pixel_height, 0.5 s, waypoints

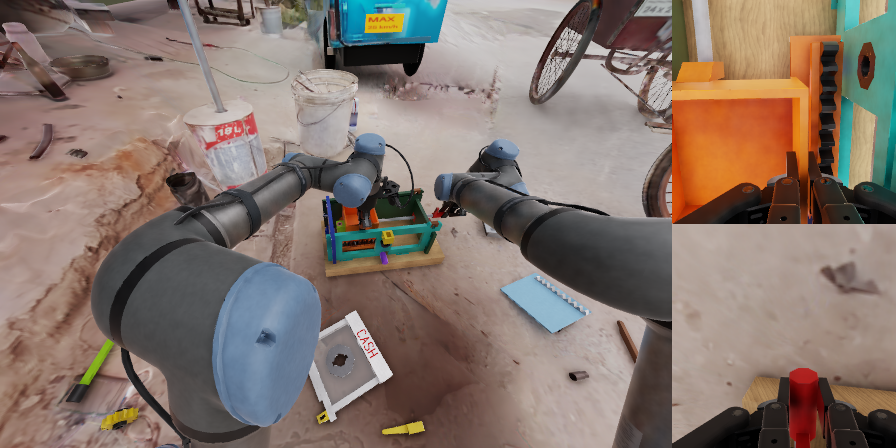R 399 660 632, -18 97 15, 11 17 -98, 20. L 73 606 519, 0 100 0, 11 0 -99, 7. Camera 750, -2 75 66, 100 3 0

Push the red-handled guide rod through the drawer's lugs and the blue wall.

R440213090500500500480 L358227145500500500493
